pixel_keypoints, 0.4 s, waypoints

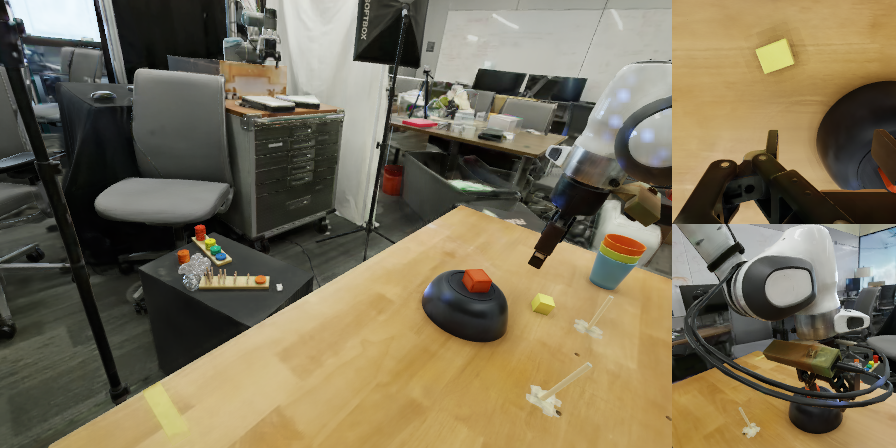R 396 64 637, -14 83 54, -68 31 -66, 68. Camera 440, 9 -89 -45

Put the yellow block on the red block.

R746479558717545549725577522
